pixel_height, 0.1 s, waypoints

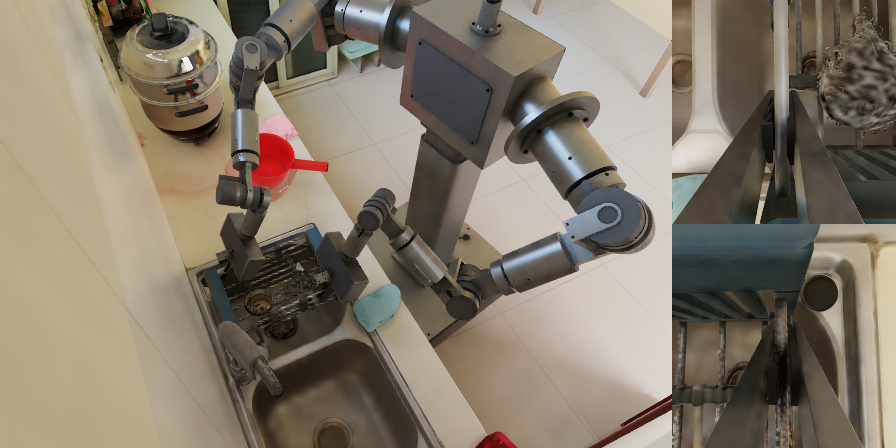R -301 1189 703, -42 89 -20, -43 0 90, 6. L -35 1178 633, -38 91 -18, -43 0 90, 6. Base. Camera 1228, 0 80 59, 100 0 0

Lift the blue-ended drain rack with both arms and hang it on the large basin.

R228274044499499501494 L323295055500500501495 B500500500
